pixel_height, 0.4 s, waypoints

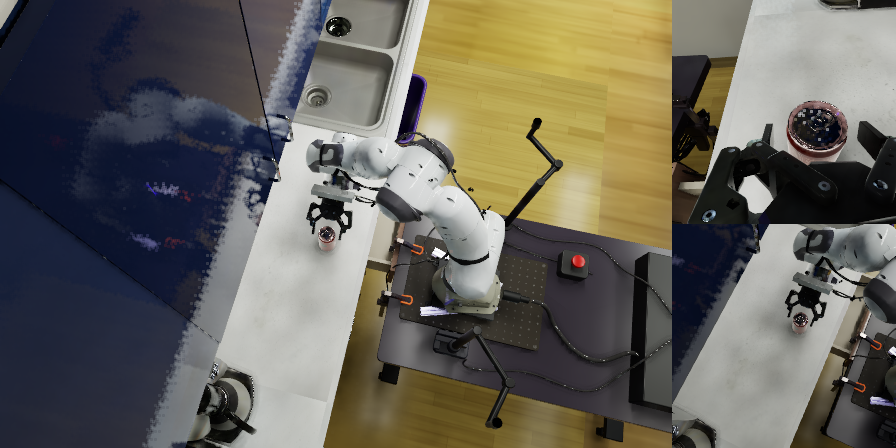R -32 1628 593, -18 54 -82, -97 4 24, 88. Camera 1711, 0 93 37, 100 0 0

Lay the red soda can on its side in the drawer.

R326237081503503503499
